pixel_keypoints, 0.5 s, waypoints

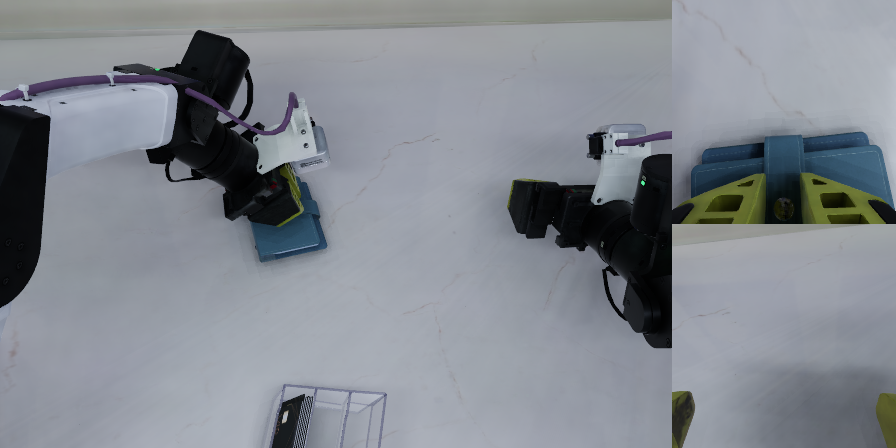R 258 -43 798, -21 -47 86, 97 -4 22, 95. L -51 -26 846, 59 39 70, 17 79 -59, 21. Camera 710, 0 -58 -82

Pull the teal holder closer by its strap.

R785521500678447499773442500 L318388465393503448400483434
